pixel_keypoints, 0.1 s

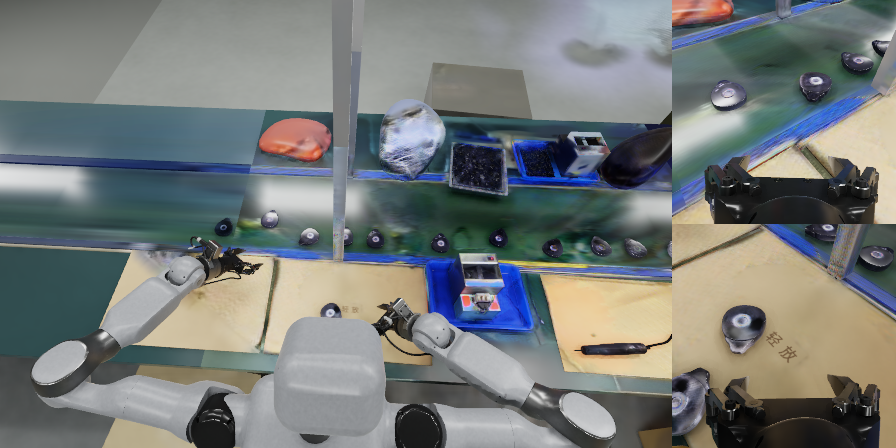R 112 306 1218, -46 9 88, 68 -61 41, 87. L -293 119 1308, 45 -7 89, 78 51 -36, 87. Camera 1243, 0 -56 -83

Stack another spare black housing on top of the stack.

R533642505502654502525617506 L394558500430563499407537502
